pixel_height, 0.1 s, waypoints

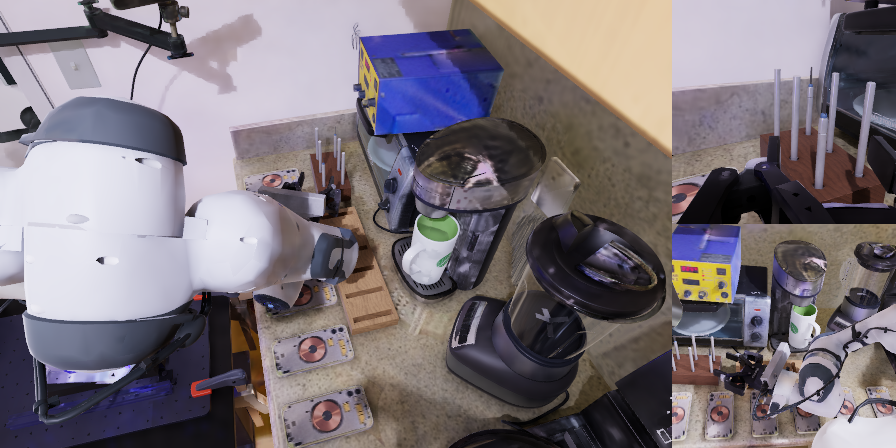R -44 644 716, 20 -1 98, 98 0 -20, 63. Camera 749, 0 75 66, 100 0 0

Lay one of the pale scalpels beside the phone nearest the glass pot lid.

R323170105499499500468
